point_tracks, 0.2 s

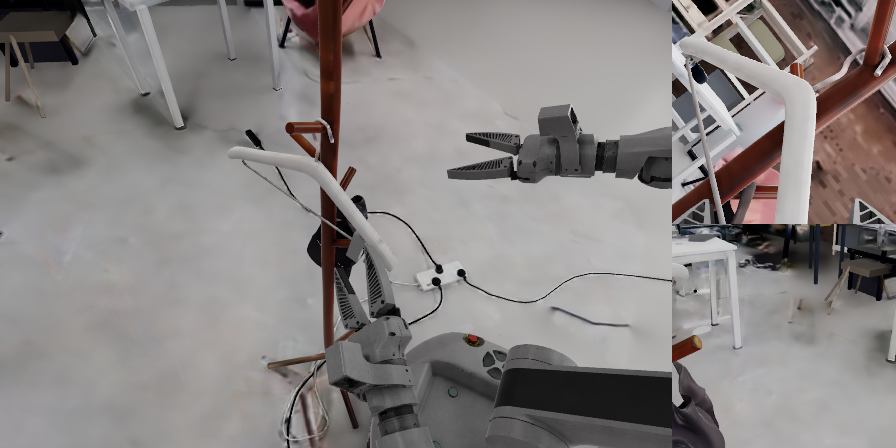R 261 -143 855, -83 -10 55, 47 -67 58, 119. L 33 69 707, -21 -81 55, 61 -55 -57, 70. Camera 1563, 1 -65 -76
0: (524.4, 155.4, 0.788)
1: (451.7, 175.1, 0.815)
2: (471.1, 136.6, 0.895)
10: (372.8, 330.8, 0.641)
11: (372.2, 251.0, 0.682)
12: (339.0, 276.7, 0.733)

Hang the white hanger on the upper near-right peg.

10: (364.8, 322.3, 0.659)
11: (367.3, 243.6, 0.689)
12: (336.1, 266.3, 0.748)
